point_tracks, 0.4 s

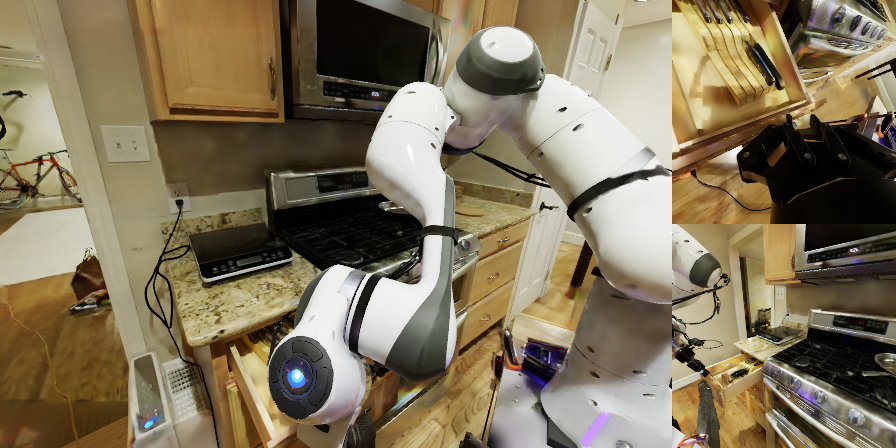R 52 311 548, 25 48 84, 88 -47 1, 34. Camera 450, 1 -95 -32
0: (350.0, 379.7, 0.447)
1: (350.3, 386.7, 0.547)
2: (374.4, 373.9, 0.548)

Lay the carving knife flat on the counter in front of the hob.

0: (326.4, 362.9, 0.470)
1: (339.1, 369.9, 0.572)
2: (363.0, 378.2, 0.545)
